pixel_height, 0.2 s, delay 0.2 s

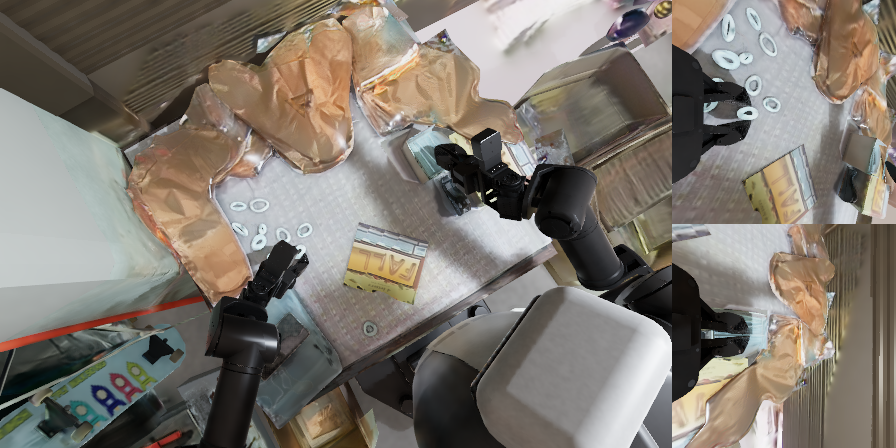R 249 913 281, -36 70 61, 86 0 51, 2. L -107 1000 27, 30 84 45, 83 -1 -55, 26. Camera 1021, -1 99 10, 100 1 0

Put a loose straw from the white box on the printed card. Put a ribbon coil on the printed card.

R440146121501500501498 L298251030501500500474
